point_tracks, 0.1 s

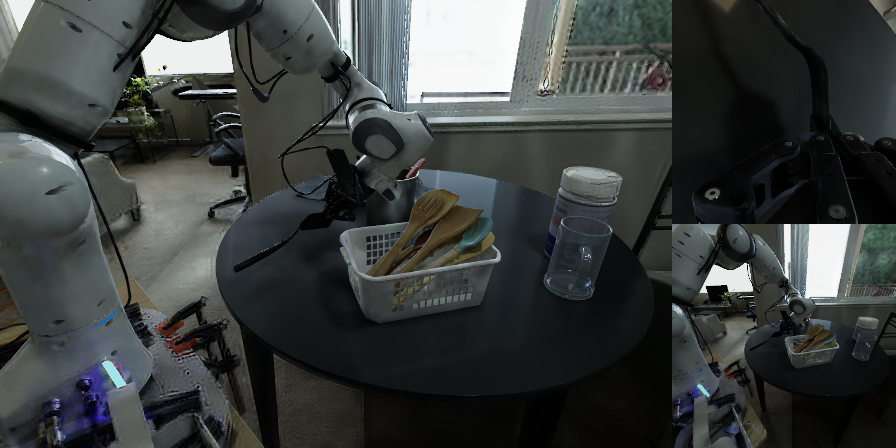R -32 -19 964, -65 55 53, -33 -83 46, 4. Camera 499, -3 -89 -46
0: (355.0, 188.8, 0.900)
1: (325.1, 220.3, 0.958)
2: (322.2, 212.8, 0.969)

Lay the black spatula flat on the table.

0: (355.3, 194.0, 0.909)
1: (324.7, 222.5, 0.971)
2: (322.5, 216.0, 0.979)
